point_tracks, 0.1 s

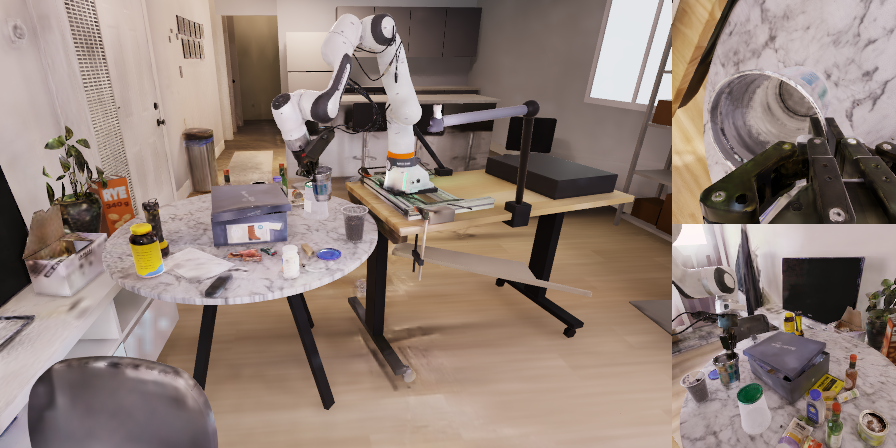R -84 -174 1511, 27 65 71, -48 74 -48, 8. Camera 635, 0 -92 -39
0: (303.6, 154.2, 1.425)
1: (315.9, 175.9, 1.518)
2: (312.2, 180.9, 1.504)

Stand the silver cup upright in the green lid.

0: (301.6, 138.2, 1.408)
1: (314.2, 161.0, 1.501)
2: (310.6, 165.9, 1.488)
